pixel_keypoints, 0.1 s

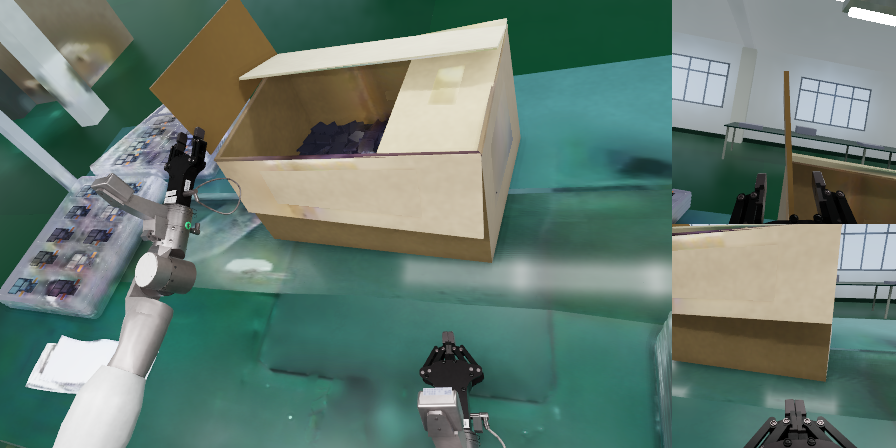R 176 177 685, 9 -78 61, 94 -13 -31, 0. L -276 -163 829, 10 -96 25, 82 -7 -57, 43. Camera 759, -32 -61 -73

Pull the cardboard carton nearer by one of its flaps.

R618790500605669500618668500 L348452508371359506348369510
